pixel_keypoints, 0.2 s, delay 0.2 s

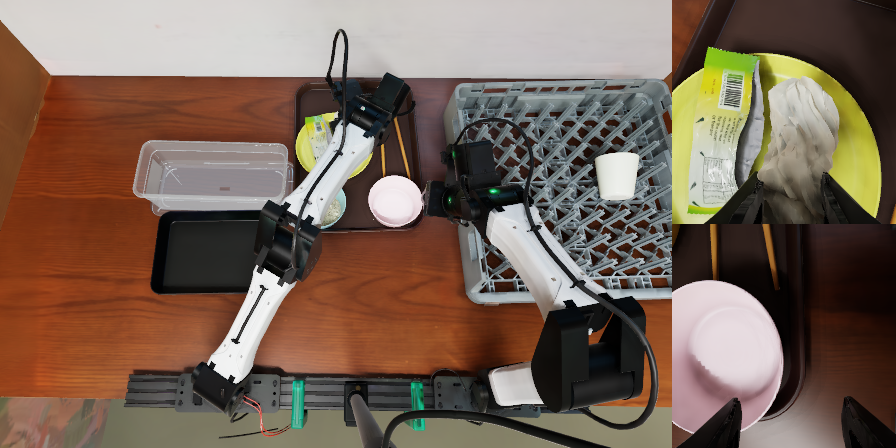R 205 -51 860, -18 -9 98, 98 7 18, 46. L 25 -213 932, -24 -24 94, 93 -34 15, 24. Camera 903, -1 -34 -94

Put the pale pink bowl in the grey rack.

R626466500585461501613465499 L510346452499347457491354462
